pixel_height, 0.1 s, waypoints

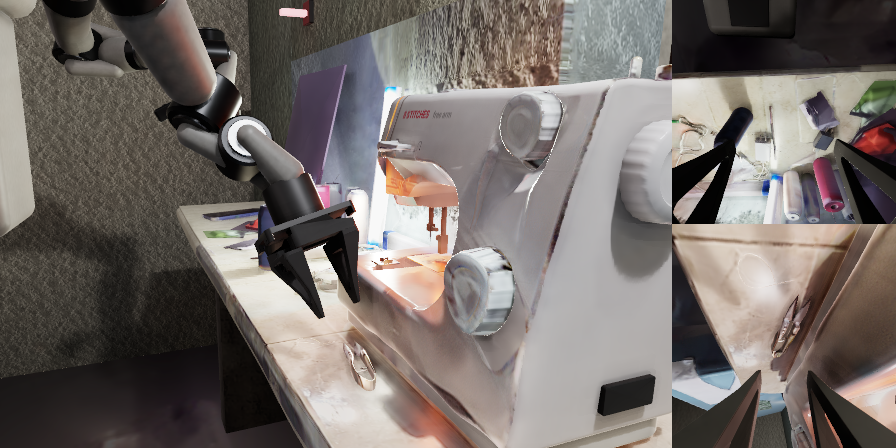R -1 184 509, 40 86 -31, 86 -23 46, 40. L -211 72 940, 1 100 0, -35 1 94, 89. Camera 256, 0 20 98, 100 0 0

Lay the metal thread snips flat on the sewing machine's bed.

R340312061499500500501
